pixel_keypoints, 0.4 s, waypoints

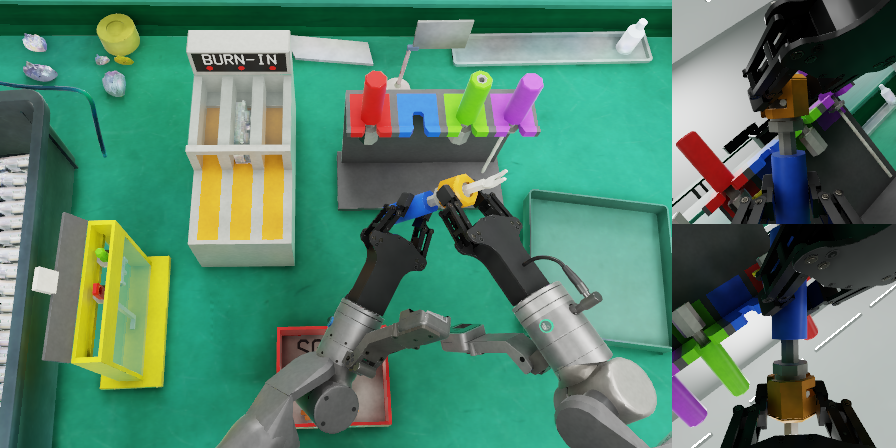R 141 -34 656, -47 -80 37, -79 19 -59, 36. L 98 -20 714, 45 -89 9, 77 44 45, 26. Camera 838, 2 -38 -93

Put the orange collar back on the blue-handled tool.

R684589499641449506600465492 L536605500586481492574470508
